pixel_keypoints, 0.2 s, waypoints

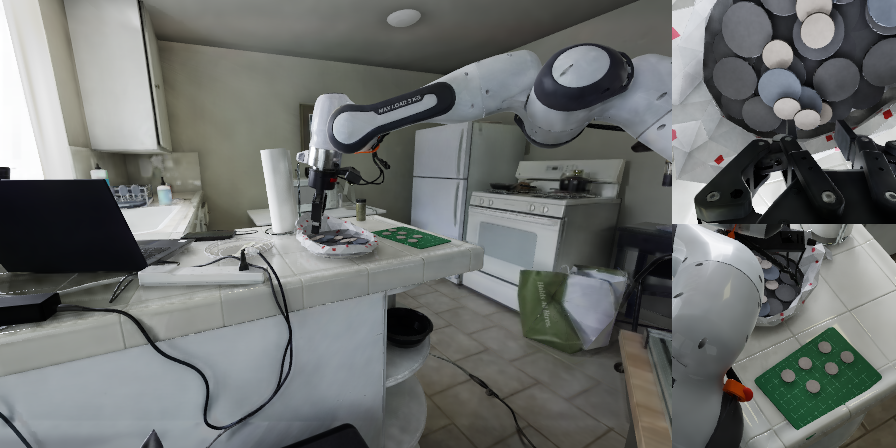R -55 10 797, -13 95 29, -6 29 -96, 42. Camera 237, -2 -98 -21

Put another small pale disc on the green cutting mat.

R483452511479508508476517520
